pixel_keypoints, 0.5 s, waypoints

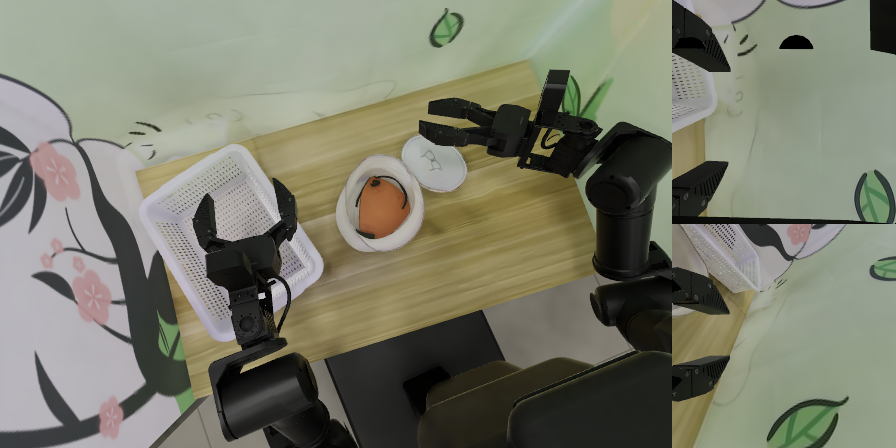R 180 -208 695, -89 -28 37, 44 -76 48, 54. L -162 -73 610, -23 -88 41, 97 -23 5, 108. Camera 839, 0 -13 -99

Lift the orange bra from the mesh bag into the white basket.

R619377593557393582562368584
